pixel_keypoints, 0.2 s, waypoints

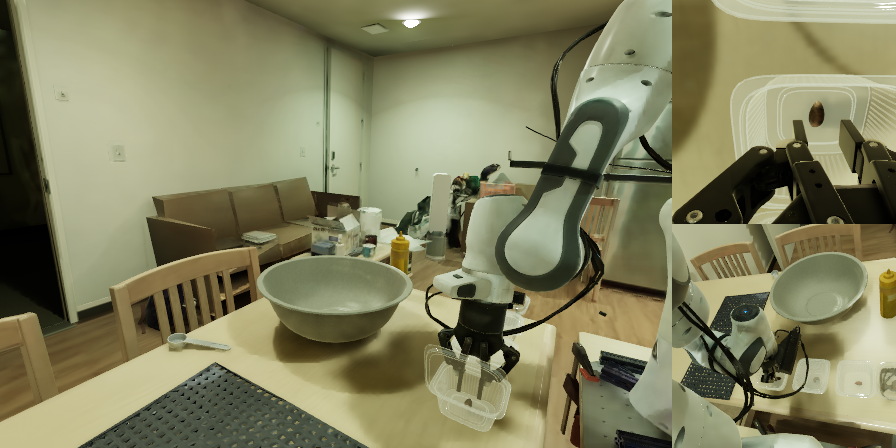R 242 294 612, -11 99 9, 83 14 -53, 30. Camera 463, 2 -97 -23

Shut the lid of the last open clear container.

R645620481622712480648725484
